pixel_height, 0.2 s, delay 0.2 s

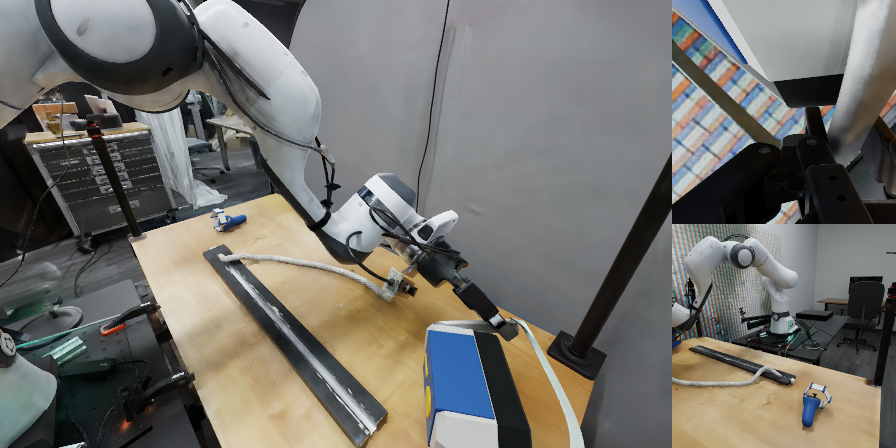R 262 359 307, 55 37 -75, 41 67 62, 24. Camera 486, -1 47 88, 100 2 0

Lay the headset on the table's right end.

R504339091500494502476
